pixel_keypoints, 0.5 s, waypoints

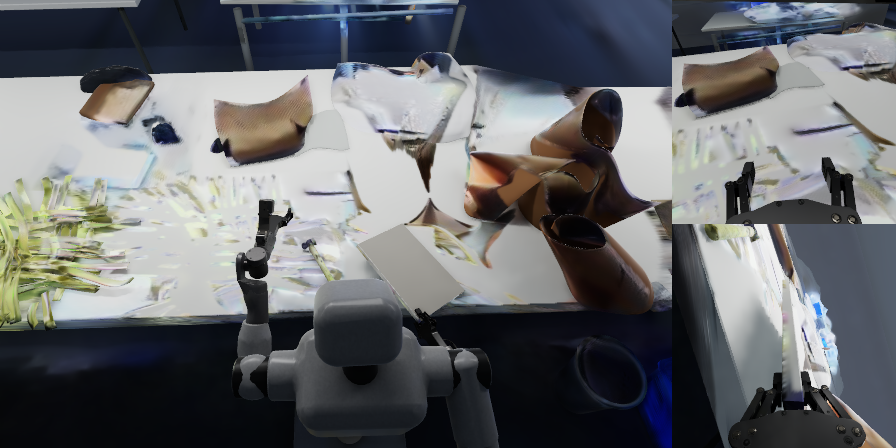R 265 295 1235, -43 -69 59, 24 -71 -66, 19. L -197 -47 1277, 12 -64 76, 99 10 -7, 72. Camera 1282, -1 -55 -83

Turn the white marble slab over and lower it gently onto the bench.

R594691522573645513574641522
